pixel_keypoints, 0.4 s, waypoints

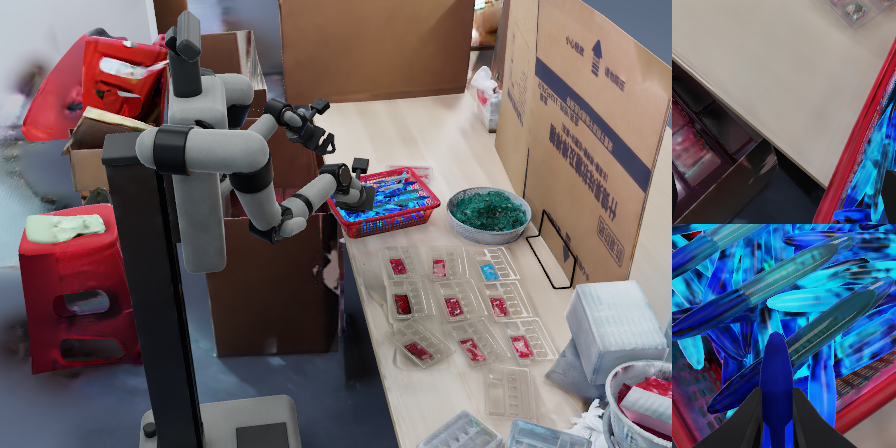R 64 -50 2154, 14 26 95, 98 12 -18, 13. L -44 -232 2279, 46 28 84, 76 37 -54, 89. Base. Camera 1283, 0 -83 -56

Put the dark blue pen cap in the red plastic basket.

R516448509516466508525467509 L465359500499391500472374500 B500500500
